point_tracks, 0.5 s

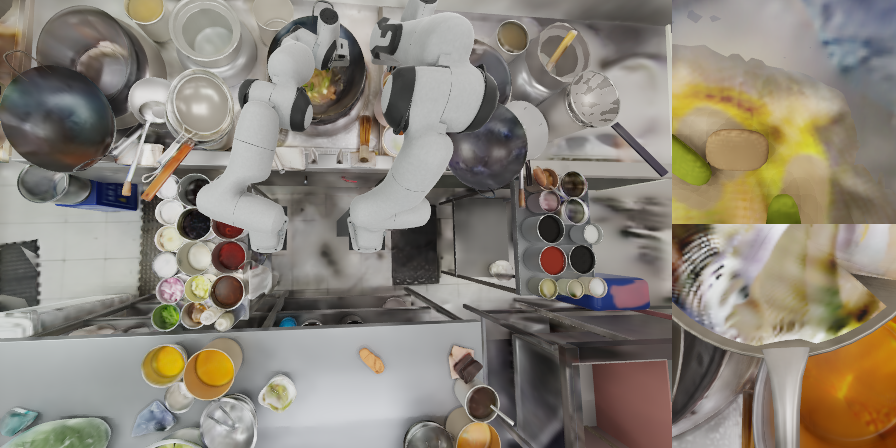R 234 -641 881, -8 2 100, 100 3 8, 11. L -42 -767 1043, -6 -8 100, 100 -3 6, 8. Camera 1053, 8 -7 -99
0: (403.9, 44.1, 0.761)
1: (388.8, 68.9, 0.880)
2: (396.1, 69.5, 0.882)
10: (328.0, 49.4, 0.923)
11: (330.2, 67.5, 1.043)
12: (324.5, 67.4, 1.042)

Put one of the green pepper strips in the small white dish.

0: (403.9, 44.1, 0.761)
1: (390.1, 69.0, 0.880)
2: (394.8, 69.4, 0.882)
10: (328.2, 35.8, 0.849)
11: (330.5, 58.1, 0.970)
12: (324.1, 58.0, 0.968)
